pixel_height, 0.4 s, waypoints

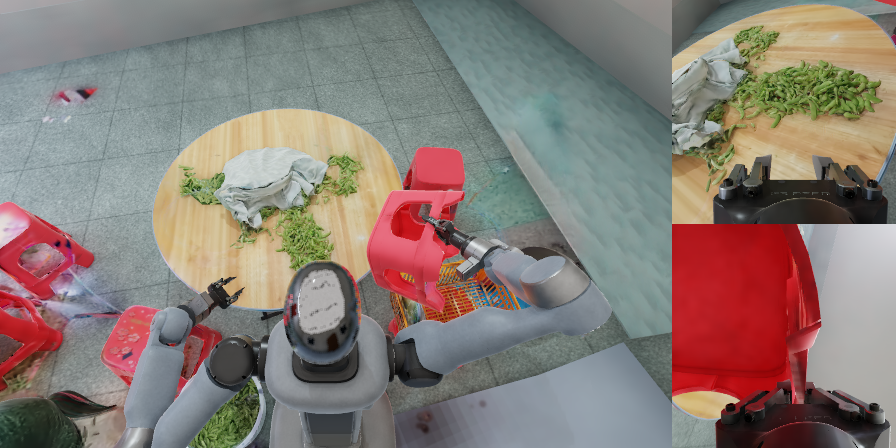R 277 960 647, -56 30 77, -33 -94 13, 8. L -348 1148 503, 38 62 69, 63 38 -68, 43. Camera 1330, -1 84 55, 100 1 0

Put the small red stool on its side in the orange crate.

R470235345506555510492 L239283182500500500501
